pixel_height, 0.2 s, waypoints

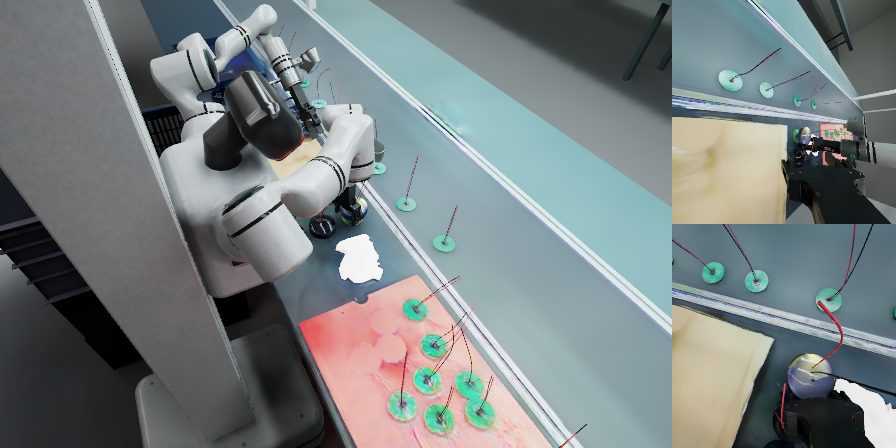R 30 829 812, 2 100 7, 68 4 -73, 62. L -55 687 1000, 45 69 -56, 29 -71 -64, 64. Camera 869, 0 73 68, 100 0 0

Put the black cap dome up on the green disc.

R343219019501500500488 L316131182500500500501
